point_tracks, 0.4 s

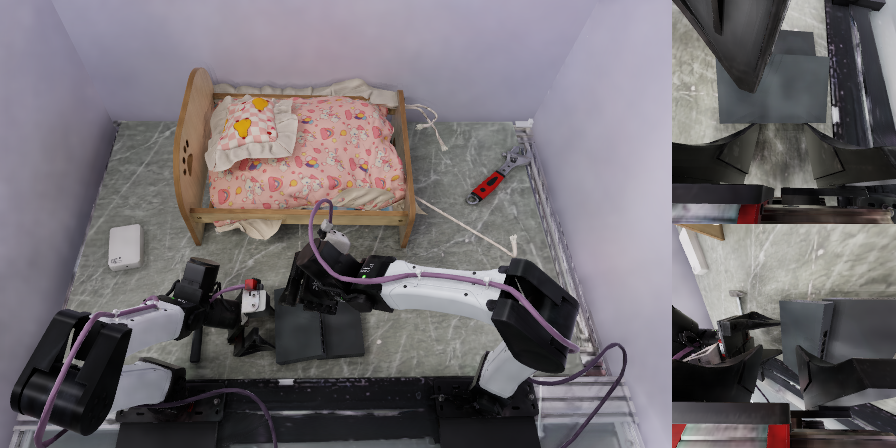R -80 153 924, -53 9 84, 82 28 49, 52. L -136 217 964, 88 23 41, 7 81 -59, 73. Camera 969, 3 -52 -86
0: (327.2, 303.9, 0.823)
1: (280.0, 297.0, 0.906)
2: (311.5, 304.1, 0.941)
10: (213.7, 320.3, 0.914)
11: (270.4, 350.1, 0.937)
12: (271.1, 308.1, 0.991)

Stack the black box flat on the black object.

0: (348.1, 308.3, 0.842)
1: (301.9, 302.9, 0.929)
2: (332.4, 309.2, 0.962)
10: (214.8, 316.9, 0.917)
11: (271.9, 344.5, 0.946)
12: (270.7, 302.4, 0.997)
